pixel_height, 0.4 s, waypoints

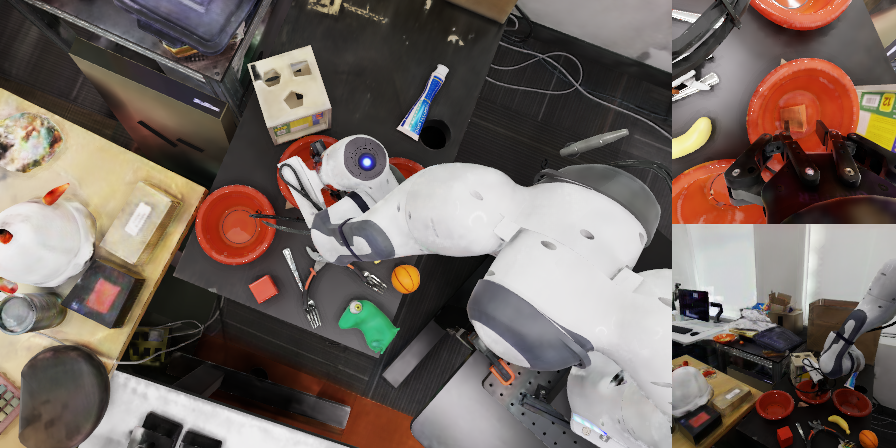R -24 1095 223, -23 97 11, -44 -20 88, 44. Camera 1144, 1 99 11, 100 -1 0

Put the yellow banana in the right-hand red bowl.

R346196106518442494501
